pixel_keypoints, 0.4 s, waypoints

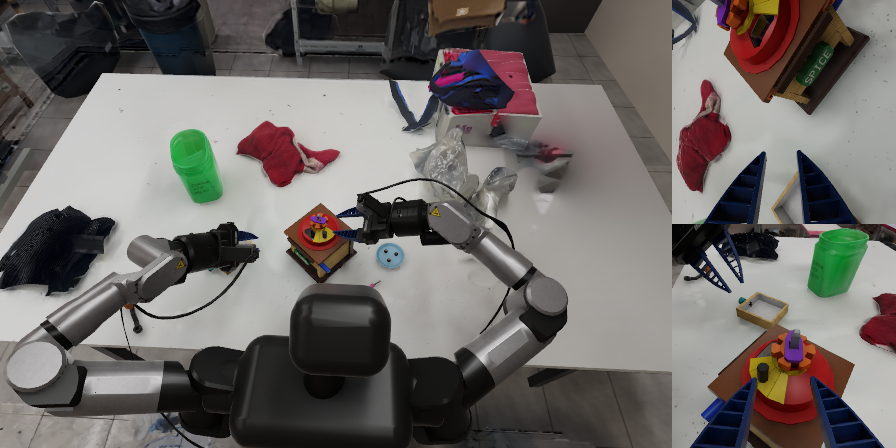R 10 2 1017, -88 7 47, 19 -86 47, 46. L -224 54 1017, 54 -6 84, 1 100 7, 26. Camera 1051, 0 -55 -83

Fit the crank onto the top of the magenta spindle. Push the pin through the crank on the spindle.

R551510486519549514517511509 L337575481366583495371564497
